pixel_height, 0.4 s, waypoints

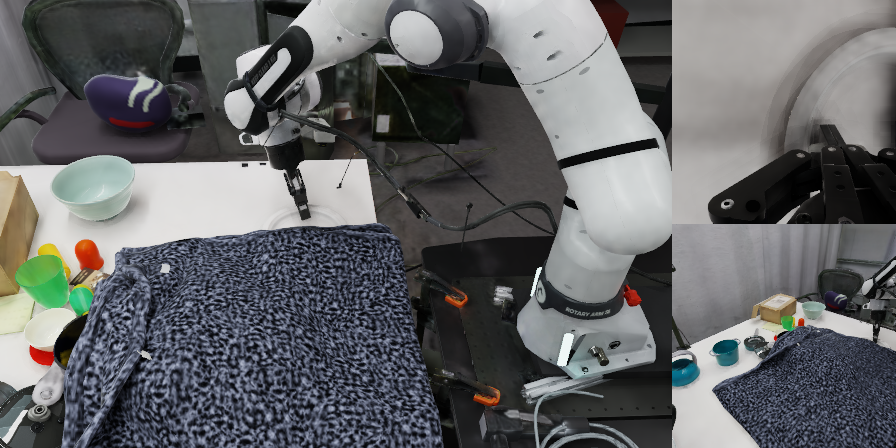R -64 761 898, 27 92 -29, 18 -34 -92, 0. Camera 779, 0 66 75, 100 0 0

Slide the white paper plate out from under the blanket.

R318195020529498503500
